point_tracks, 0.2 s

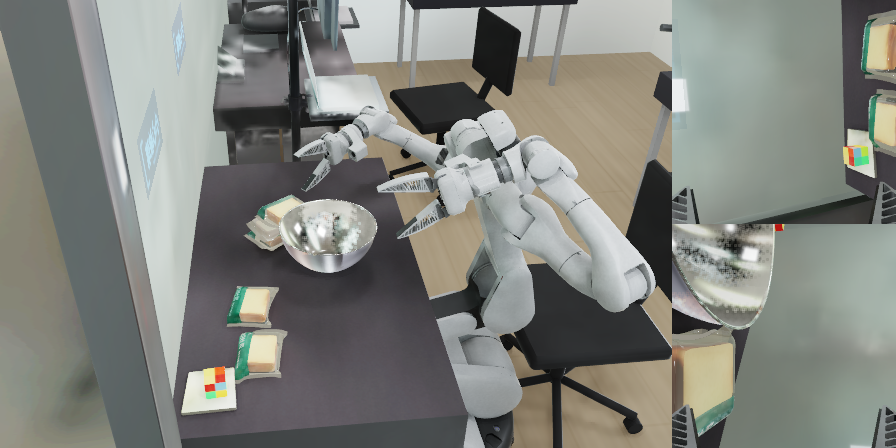R -103 -159 2059, -69 55 -46, -13 -73 -67, 119. L 122 -27 1490, -93 35 13, 37 76 53, 119. Camera 1223, 0 -83 -56
0: (329.5, 152.1, 2.115)
1: (305.8, 189.3, 2.106)
2: (298.1, 153.6, 2.013)
10: (443.0, 192.3, 1.475)
11: (401.3, 235.6, 1.527)
12: (381.1, 187.0, 1.453)

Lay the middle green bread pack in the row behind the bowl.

0: (337.1, 165.0, 2.145)
1: (312.0, 200.6, 2.133)
2: (305.9, 164.4, 2.043)
